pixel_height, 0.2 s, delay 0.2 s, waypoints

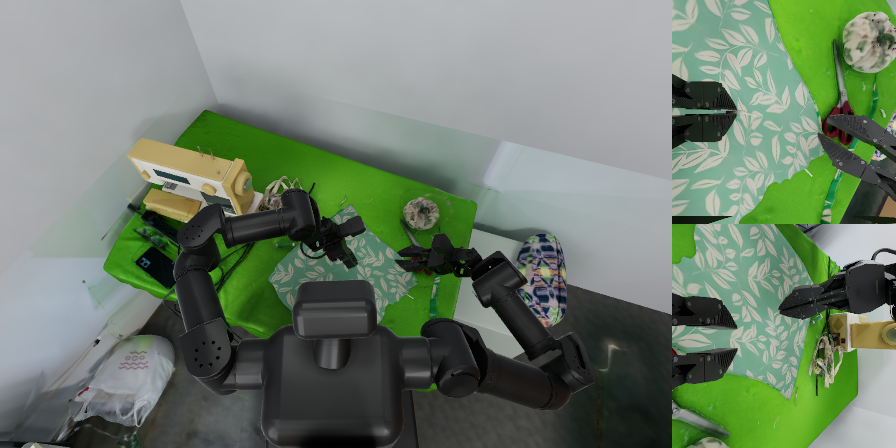R 184 1188 540, -74 60 30, 37 -1 93, 25. L 25 1201 535, 36 93 4, 22 -4 -98, 4. Camera 1275, -2 87 49, 100 2 0

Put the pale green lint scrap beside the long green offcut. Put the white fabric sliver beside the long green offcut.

R390261092508488509501 L357262074503513499496
